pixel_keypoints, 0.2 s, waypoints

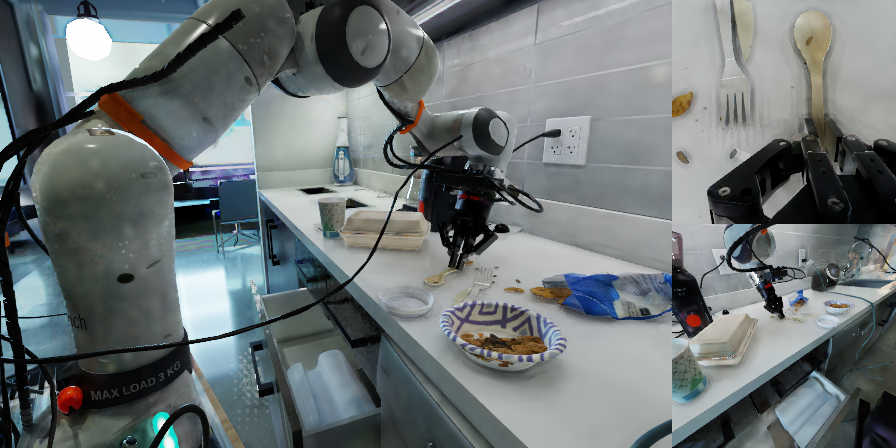R 262 87 762, -32 94 -12, -69 -15 71, 10. Camera 290, -4 -97 -24

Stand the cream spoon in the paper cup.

R635483498625562502616558493
